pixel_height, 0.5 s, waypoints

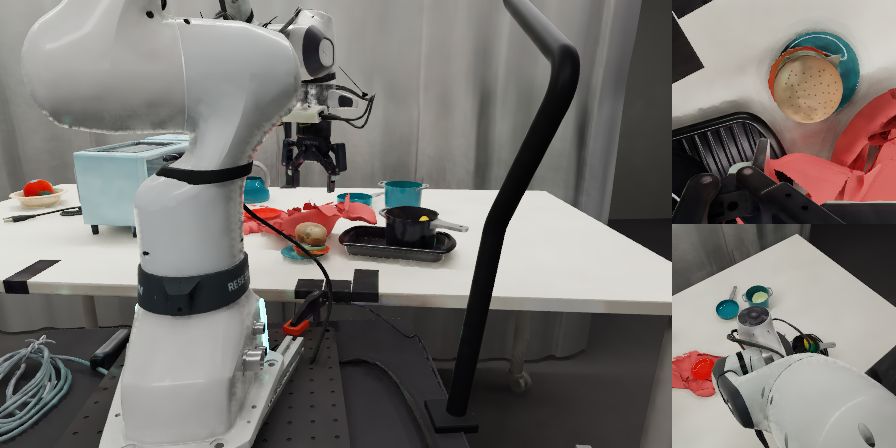R -50 198 944, -2 100 -1, -85 -1 53, 88. Camera 338, 0 28 96, 100 0 0

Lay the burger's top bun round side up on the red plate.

R309190143503475499501
